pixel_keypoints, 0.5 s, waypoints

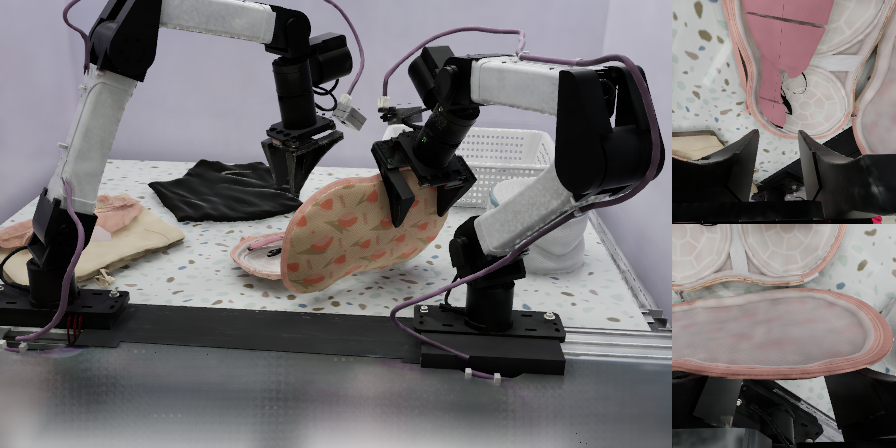R 122 -19 1173, -31 58 75, 85 -19 50, 82. L -74 -68 1271, 13 88 47, 60 31 -74, 43. Camera 547, 1 -93 -37

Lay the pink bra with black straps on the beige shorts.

R613405500552491498607473500 L443340501464451502444437499
